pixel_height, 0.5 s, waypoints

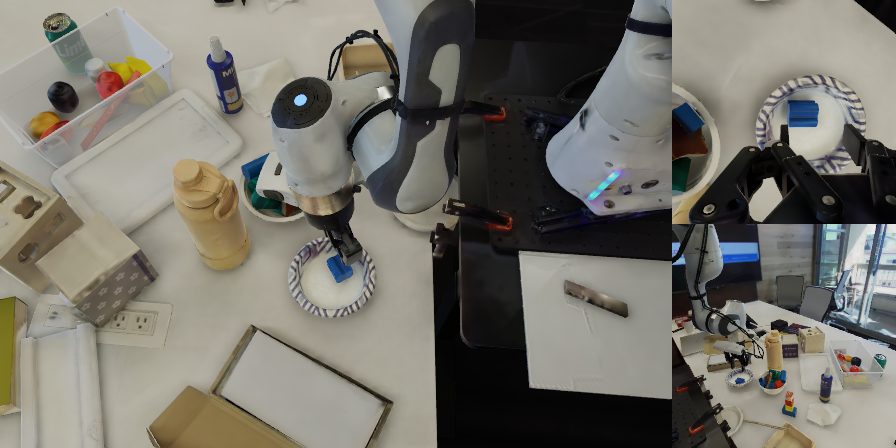R 6 810 380, 13 99 -3, 48 -9 -87, 54. Camera 921, 0 89 46, 100 0 0

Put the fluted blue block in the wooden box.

R334250099499502500499
